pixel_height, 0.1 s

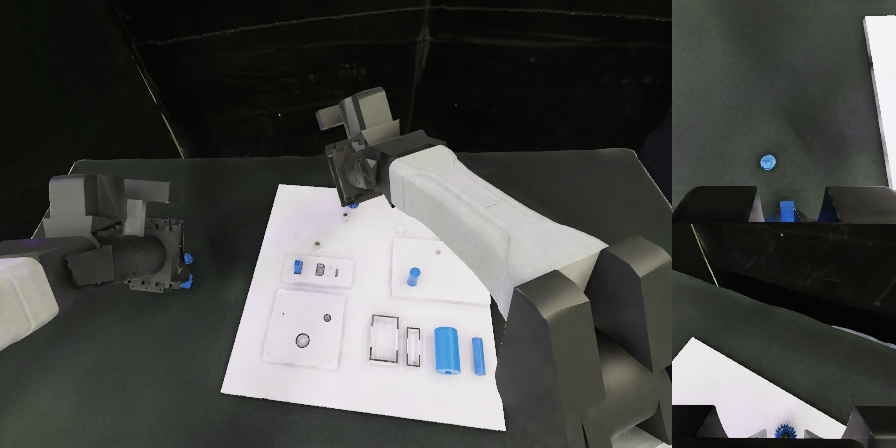R 14 492 401, -25 73 64, 93 -1 37, 32. L -268 498 243, 8 82 56, 99 -1 -13, 9. Camera 533, -3 82 56, 100 4 0

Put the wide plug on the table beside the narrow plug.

R354197034500501500499 L183277030501499501491
